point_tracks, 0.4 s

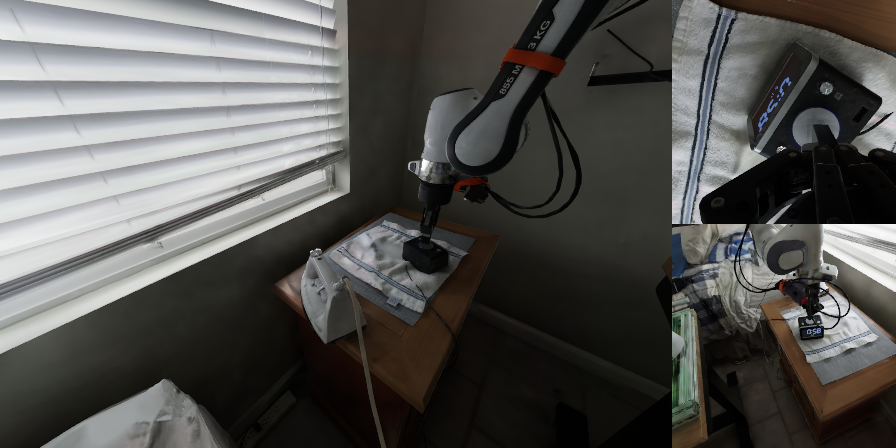R 243 41 607, 4 87 49, -50 44 -75, 0. Camera 433, -4 -87 -48
0: (434.3, 197.6, 0.548)
1: (427.1, 237.3, 0.614)
2: (425.6, 240.9, 0.599)

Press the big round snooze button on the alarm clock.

0: (433.1, 203.2, 0.558)
1: (426.3, 241.5, 0.624)
2: (424.8, 245.3, 0.609)
